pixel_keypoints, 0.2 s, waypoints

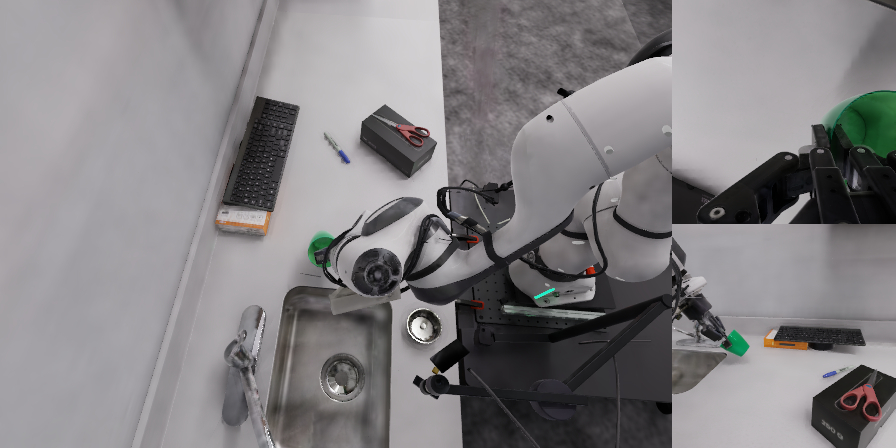R 8 56 839, -14 -3 99, -97 22 -13, 5. Camera 1030, 0 -45 -89

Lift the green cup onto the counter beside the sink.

R514545548508513532500515534
